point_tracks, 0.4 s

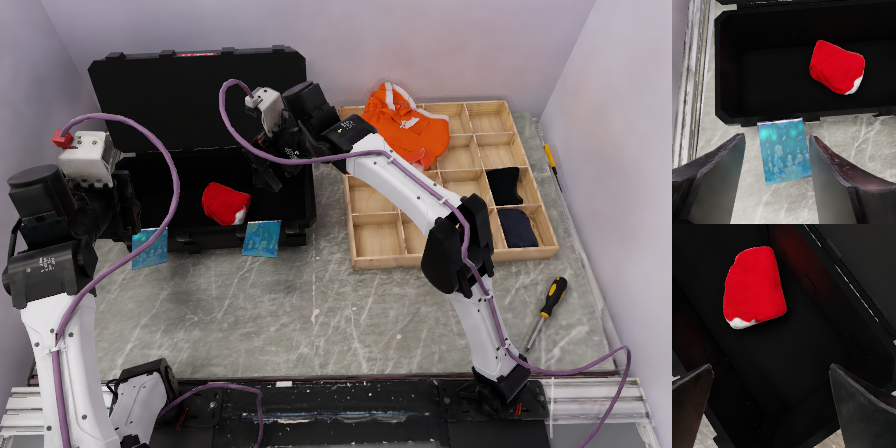R -131 -118 954, -73 2 69, 47 -71 52, 89. L -353 -32 779, -3 -49 87, 100 0 4, 49. Camera 949, 2 -52 -85
0: (312.0, 158.4, 0.872)
1: (255.1, 183.3, 0.926)
2: (284.8, 147.9, 0.982)
10: (88.5, 243.4, 0.675)
11: (141.1, 204.5, 0.780)
12: (97.7, 204.4, 0.778)

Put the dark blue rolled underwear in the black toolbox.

0: (382.1, 154.3, 0.821)
1: (329.1, 180.9, 0.907)
2: (370.6, 154.4, 0.951)
10: (88.7, 243.4, 0.675)
11: (141.2, 204.6, 0.780)
12: (97.7, 204.4, 0.778)
